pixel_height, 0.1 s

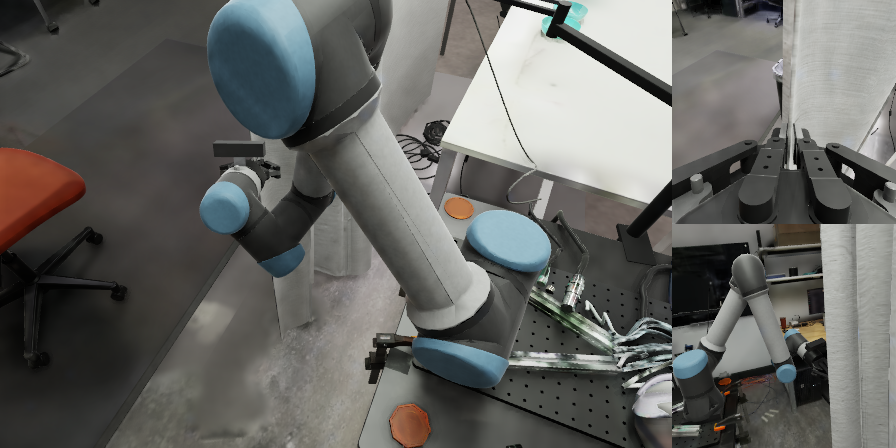R -176 633 677, 1 47 88, 100 0 -1, 5. Camera 734, 0 78 62, 100 0 0

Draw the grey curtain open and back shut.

R261157101500500500495
